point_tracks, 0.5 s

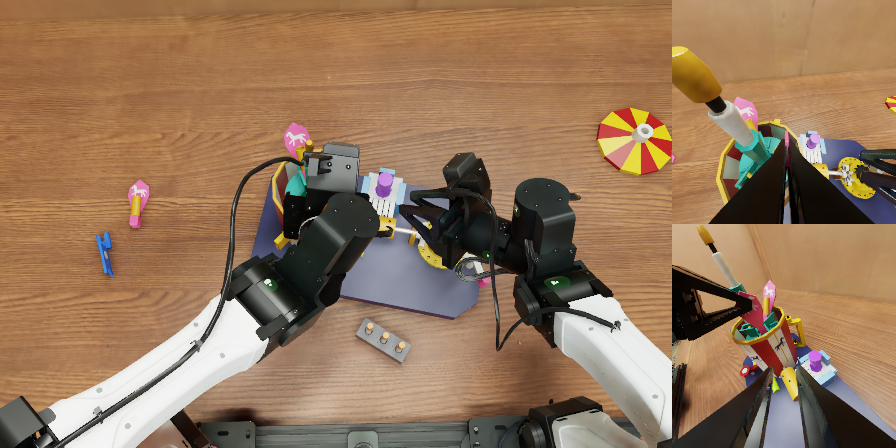R 103 -25 767, -78 -36 51, 61 -61 51, 25. L -1 -59 734, 11 -66 74, 99 12 -4, 2. Camera 886, 0 -33 -94
0: (494.4, 238.4, 0.706)
1: (403.1, 215.1, 0.755)
2: (421.0, 195.6, 0.778)
10: (323.4, 242.7, 0.645)
11: (344.2, 179.7, 0.733)
12: (327.0, 177.7, 0.734)

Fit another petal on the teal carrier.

0: (494.4, 238.4, 0.706)
1: (403.1, 215.2, 0.755)
2: (421.2, 195.5, 0.778)
10: (338.0, 244.8, 0.645)
11: (351.3, 181.1, 0.734)
12: (336.1, 178.0, 0.732)
